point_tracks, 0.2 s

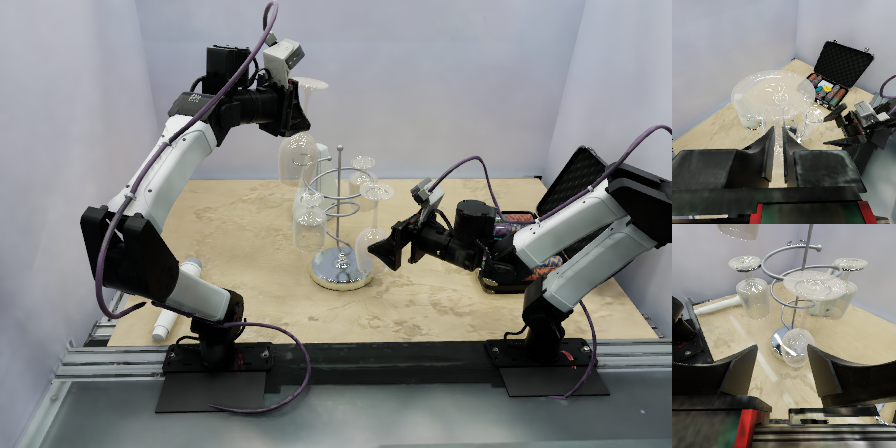R 100 26 1080, -79 -32 51, 61 -46 65, 81. L -63 -192 1004, 67 -21 71, 72 41 -56, 12. Camera 761, 1 -85 -53
0: (438.9, 258.3, 1.018)
1: (371.4, 249.5, 1.047)
2: (399.0, 225.5, 1.112)
10: (252.4, 126.3, 0.919)
11: (308.4, 123.8, 0.995)
12: (296.6, 118.7, 1.013)

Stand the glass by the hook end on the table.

0: (444.4, 252.3, 1.028)
1: (376.2, 248.5, 1.040)
2: (397.2, 222.6, 1.114)
10: (263.7, 126.6, 0.901)
11: (311.8, 120.4, 0.989)
12: (303.4, 117.5, 0.999)
